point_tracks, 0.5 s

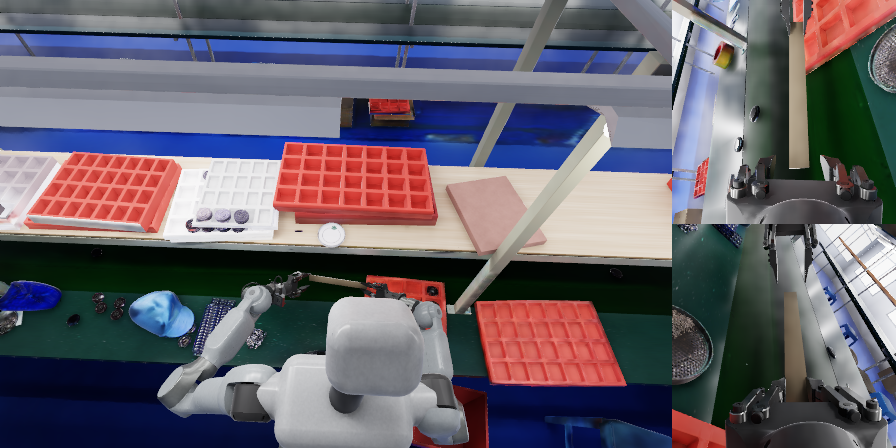R 110 264 1459, -76 -22 61, 11 -97 -22, 25. L -117 237 1451, 60 -12 79, -11 97 23, 53. Camera 1470, 1 -57 -82
0: (386.0, 296.1, 1.386)
1: (361.3, 291.0, 1.464)
2: (362.6, 281.2, 1.454)
10: (288.2, 287.7, 1.355)
11: (307.5, 288.2, 1.459)
12: (309.1, 272.1, 1.442)

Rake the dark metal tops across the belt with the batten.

0: (386.0, 295.9, 1.386)
1: (361.6, 288.8, 1.462)
2: (362.3, 283.0, 1.456)
10: (292.0, 286.7, 1.370)
11: (310.7, 287.2, 1.474)
12: (312.5, 271.3, 1.457)
